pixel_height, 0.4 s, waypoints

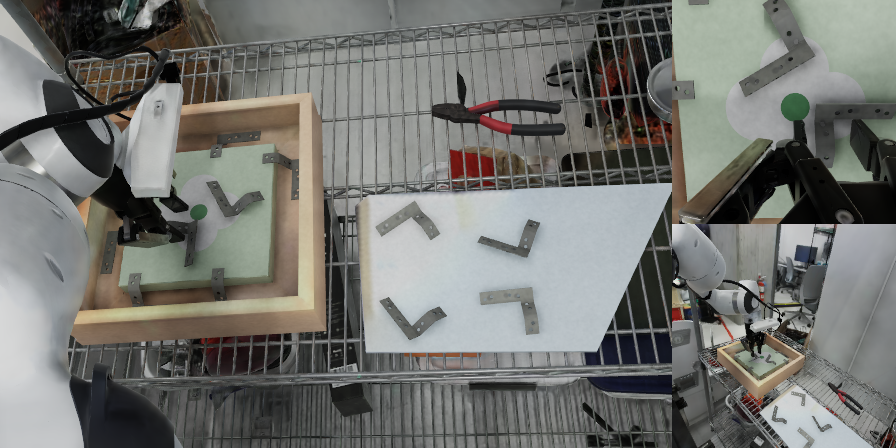R -339 797 433, 23 97 0, 0 1 -100, 40. Camera 866, -14 88 45, 99 16 0

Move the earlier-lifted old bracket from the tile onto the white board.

R171209101504517502510
